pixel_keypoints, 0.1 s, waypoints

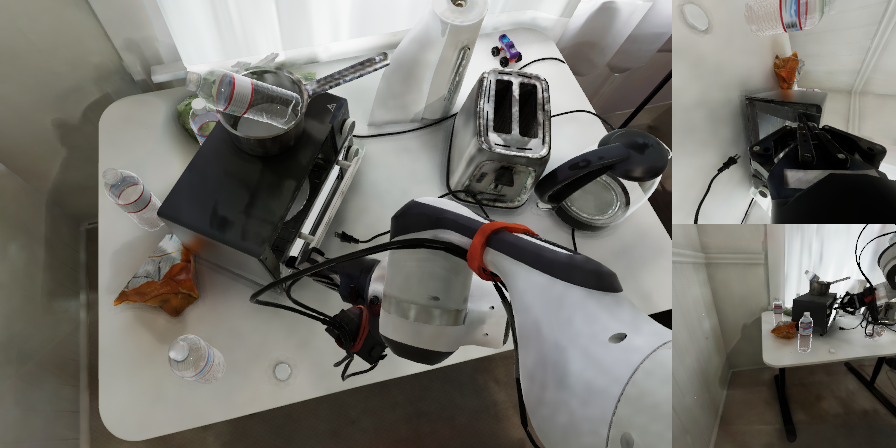R -69 65 715, -81 -15 57, -43 -51 -74, 0. Camera 856, 0 -41 -91

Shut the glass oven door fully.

R505576514451559517444548512
